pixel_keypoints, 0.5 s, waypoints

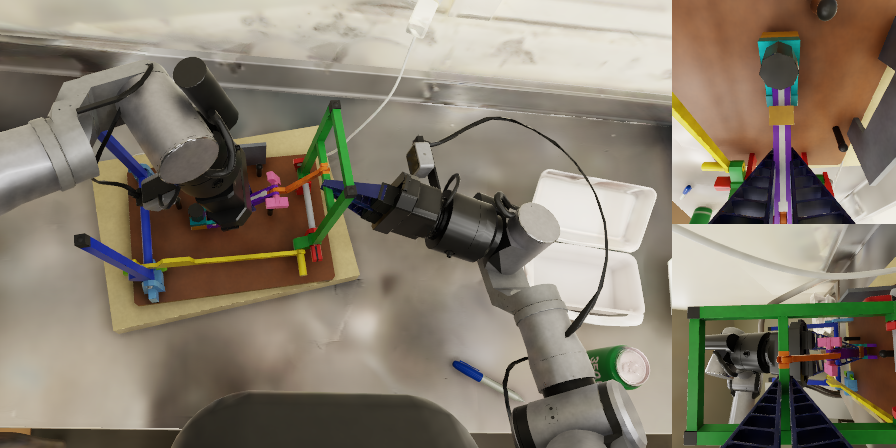R -9 -53 745, -92 -36 -14, -27 33 91, 10. L -130 -31 823, 13 28 95, -16 -94 30, 15. Camera 878, 14 -32 -94

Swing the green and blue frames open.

R572489500496438506492447494 L387427494412462493413480498
